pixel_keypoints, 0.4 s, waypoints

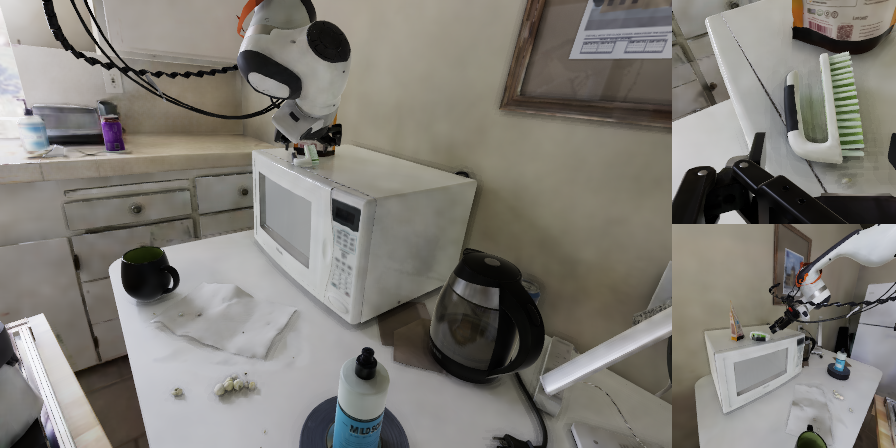R -75 -186 811, -20 24 95, 98 3 20, 89. Camera 502, 8 -92 -38

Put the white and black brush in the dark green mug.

R476369538449401534491404532
